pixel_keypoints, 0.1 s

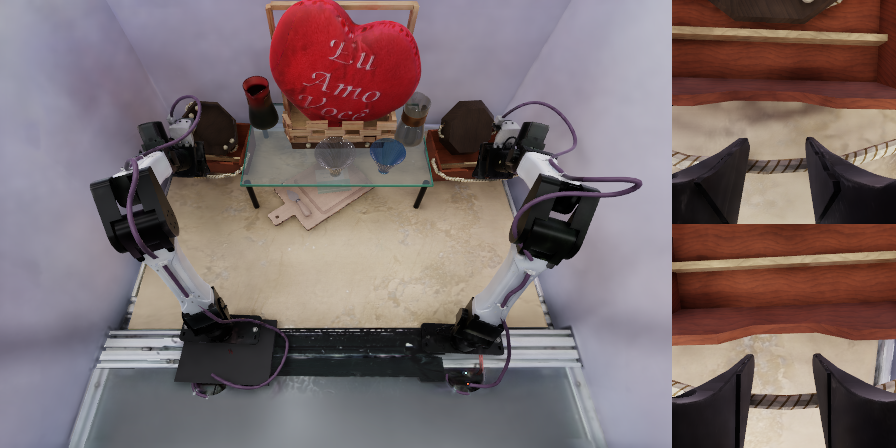R 452 -159 968, -7 -23 97, 100 -2 7, 47. L -422 -169 974, 7 -27 96, 100 3 -7, 47. Camera 857, 1 -48 -88

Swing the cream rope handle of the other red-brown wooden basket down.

R667445515637432508655430507 L345437517374421509356419507
